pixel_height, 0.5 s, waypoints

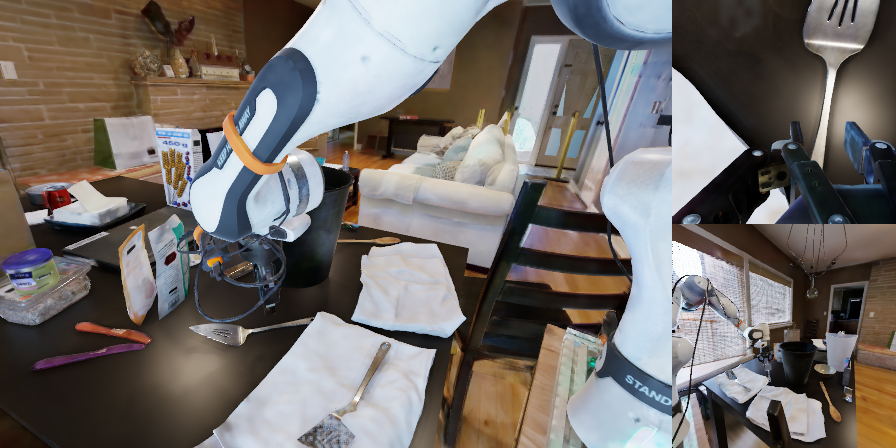R -122 400 527, 2 100 6, -40 -4 92, 37. Camera 483, 1 39 92, 100 -3 0

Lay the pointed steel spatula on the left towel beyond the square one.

R259304072494507502499
